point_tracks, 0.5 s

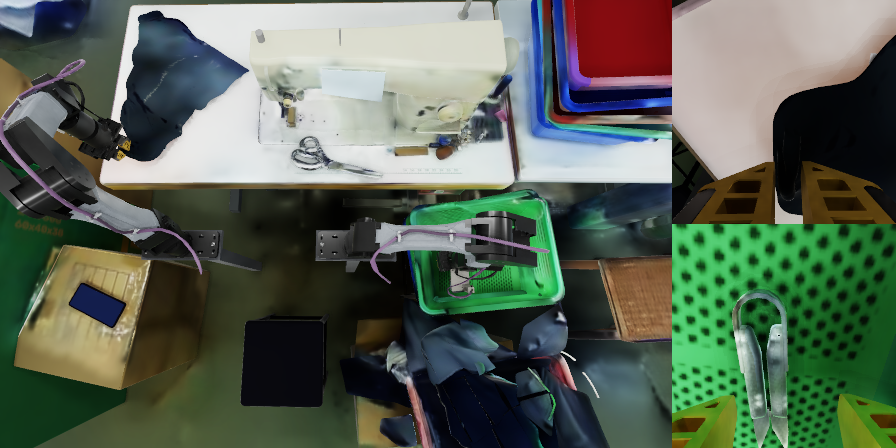R 383 124 1095, 15 17 97, -98 14 13, 46. L -571 -197 887, -1 15 99, 41 -90 14, 9. Camera 873, -2 -20 -98
0: (459.8, 259.3, 0.978)
1: (462.5, 260.3, 1.091)
2: (441.8, 262.8, 1.099)
10: (89.7, 131.1, 0.769)
11: (125.0, 145.8, 0.889)
12: (119.5, 155.2, 0.885)

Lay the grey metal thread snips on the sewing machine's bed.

0: (459.8, 259.4, 0.997)
1: (463.5, 260.5, 1.108)
2: (443.1, 263.1, 1.118)
10: (89.6, 131.2, 0.769)
11: (124.1, 147.3, 0.889)
12: (120.3, 153.8, 0.886)
